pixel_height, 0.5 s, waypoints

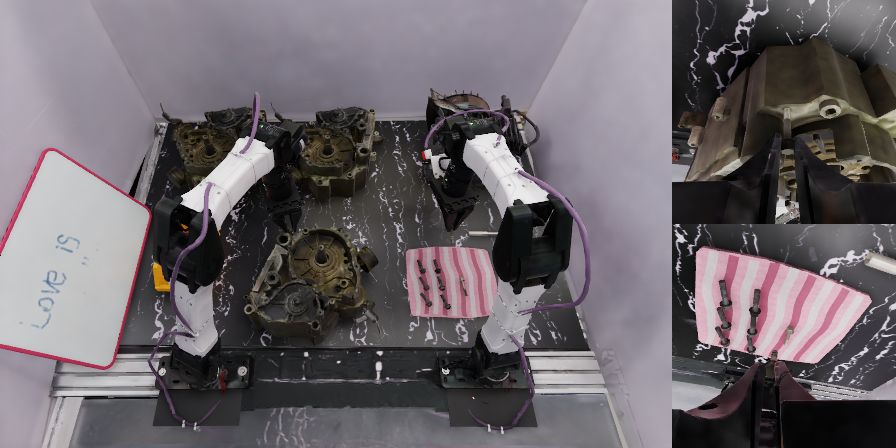R 263 817 489, -3 100 -6, 94 5 32, 9. L -110 811 480, 1 100 -3, 94 0 33, 9. Camera 949, 0 86 51, 100 0 0

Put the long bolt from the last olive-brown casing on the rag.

R476252106475503488491 L289225138500500500491
